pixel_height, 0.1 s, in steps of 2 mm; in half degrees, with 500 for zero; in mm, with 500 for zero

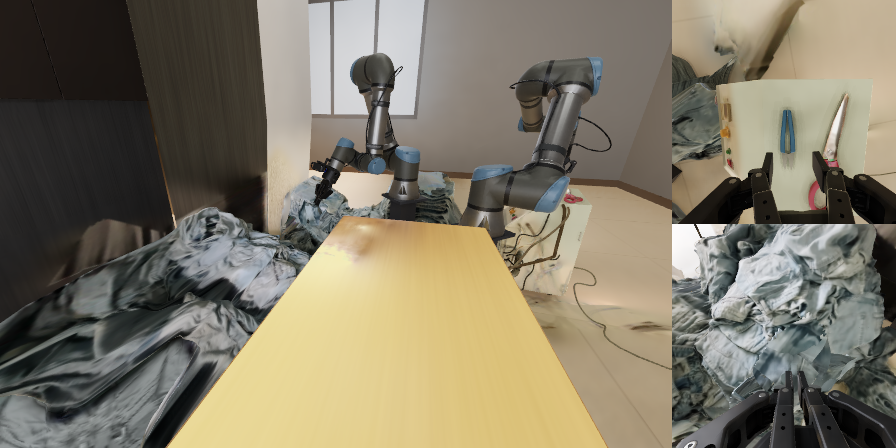R -90 423 1311, -47 84 -27, -49 1 87, 9. L 1099 340 1441, 8 100 4, 91 -5 -41, 48. Camera 975, 0 38 93, 100 0 0

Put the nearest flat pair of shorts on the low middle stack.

R317193297500508501491 L555179317500500500499
